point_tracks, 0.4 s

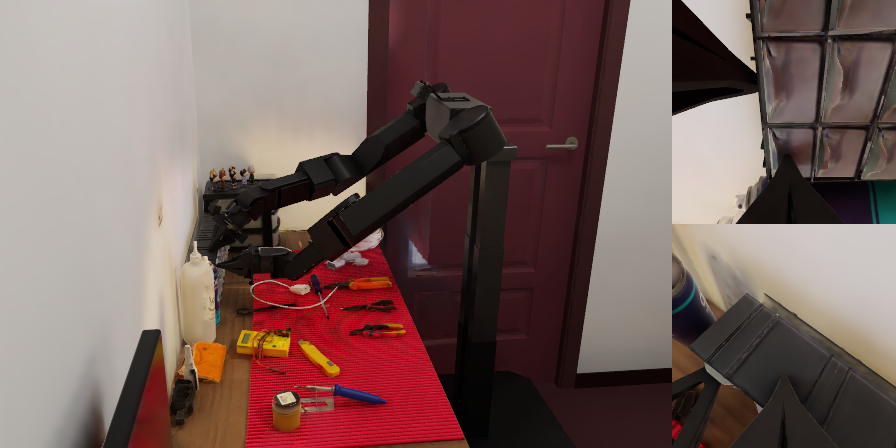R -348 69 1855, -63 77 -14, -65 -43 63, 0. L -317 113 1814, -99 3 -10, -1 95 32, 0. Camera 862, 0 -94 -34
0: (239.9, 216.0, 1.871)
1: (214.1, 250.2, 1.849)
2: (210.3, 247.0, 1.861)
10: (264.5, 263.7, 1.827)
11: (220.8, 268.5, 1.818)
12: (220.4, 261.8, 1.811)

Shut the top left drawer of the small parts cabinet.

0: (239.8, 217.1, 1.874)
1: (214.9, 252.0, 1.853)
2: (211.1, 248.9, 1.866)
10: (285.1, 263.5, 1.837)
11: (242.2, 275.8, 1.834)
12: (241.0, 255.9, 1.814)
